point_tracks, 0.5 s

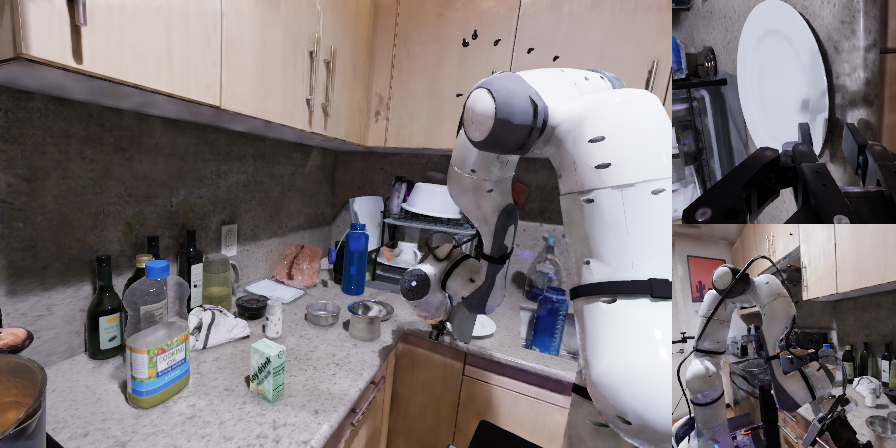R 323 289 952, 46 46 76, -38 87 -30, 30. Camera 470, 7 -99 -16
0: (437.1, 312.4, 0.861)
1: (449.0, 314.8, 0.959)
2: (444.2, 331.3, 0.944)

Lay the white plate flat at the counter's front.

0: (439.4, 321.0, 0.895)
1: (450.6, 322.7, 0.993)
2: (446.0, 338.7, 0.978)
